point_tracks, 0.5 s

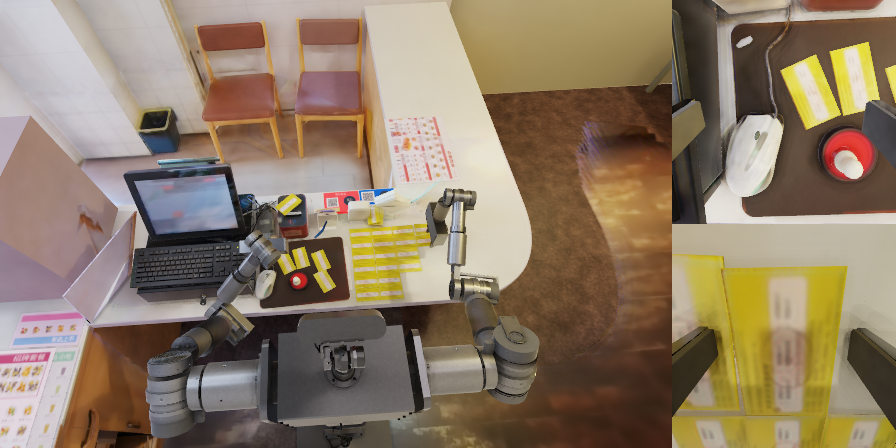R 391 57 1556, 2 51 86, 7 86 -51, 63. L -242 101 1383, -1 19 98, 100 -6 2, 80. Camera 1390, -2 -51 -86
0: (436.5, 223.0, 1.452)
1: (428.4, 229.2, 1.577)
2: (432.3, 246.7, 1.534)
10: (264.6, 247.1, 1.265)
11: (284.0, 250.6, 1.384)
12: (256.9, 252.3, 1.382)

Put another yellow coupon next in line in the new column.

0: (442.1, 209.9, 1.369)
1: (433.1, 217.5, 1.493)
2: (437.2, 235.5, 1.452)
10: (264.5, 247.0, 1.265)
11: (284.0, 250.6, 1.384)
12: (256.8, 252.3, 1.382)
